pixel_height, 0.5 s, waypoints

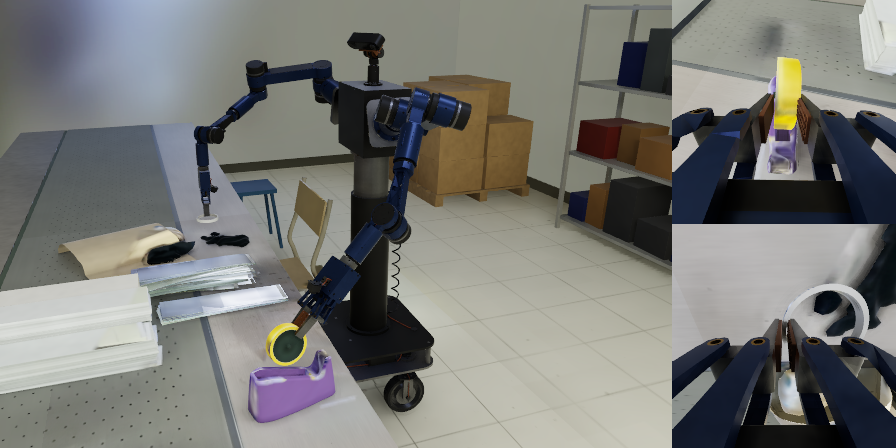R -535 792 2311, 0 100 0, 31 0 -95, 5. L -85 685 1183, -61 71 -36, -52 0 86, 23. Base. Head 24 47. Camera 874, 0 34 94, 100 0 0

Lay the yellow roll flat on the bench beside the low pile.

R207212082500500500495 L298318217500500500477 B500500500
